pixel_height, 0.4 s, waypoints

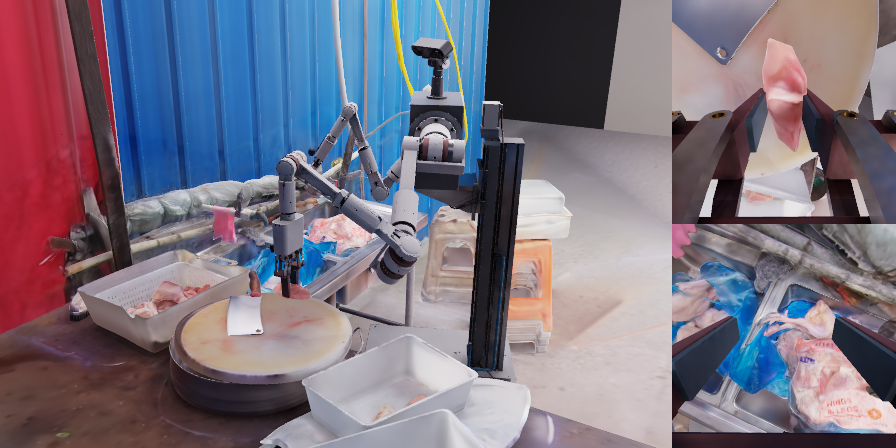R -115 741 2549, -51 86 7, 15 1 99, 78. L -116 737 1542, 1 100 0, 51 -1 86, 28. Base. Head 41 34. Camera 929, 0 34 94, 100 0 0

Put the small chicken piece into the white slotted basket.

R307179188500500500500 L234271217496508514472 B500500501
